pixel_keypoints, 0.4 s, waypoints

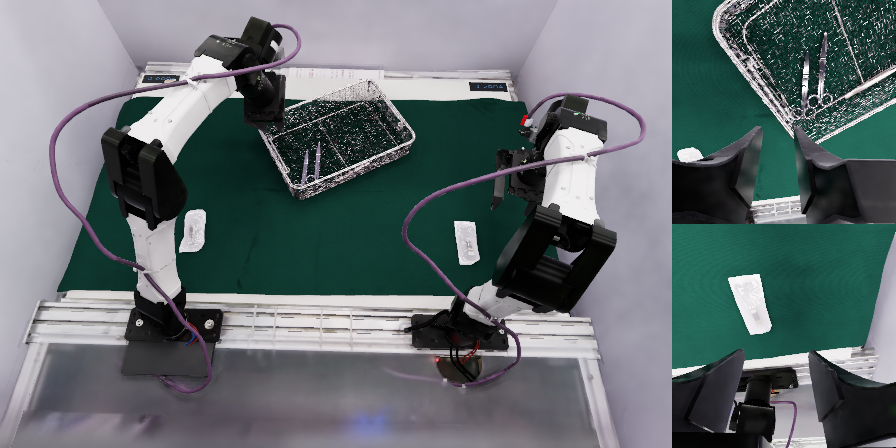R 368 -38 831, 3 29 96, 98 18 -8, 64. L -143 -222 894, 12 7 99, 99 3 -13, 33. Camera 869, 0 -45 -89

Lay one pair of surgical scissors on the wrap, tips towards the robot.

R700440500656468500693477500 L464335554485363548465362546
